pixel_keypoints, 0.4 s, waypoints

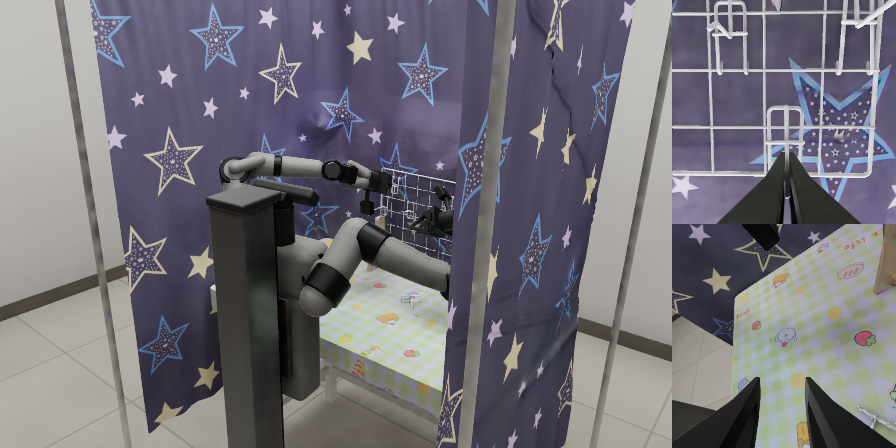R 238 13 1687, -76 22 61, 65 30 70, 28. L 174 -128 1870, 62 9 78, -75 -23 62, 2. Base. Camera 857, 0 -94 -34

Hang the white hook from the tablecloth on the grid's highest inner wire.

R616493500575502498586511502 L534433505553440504557441507 B500500500
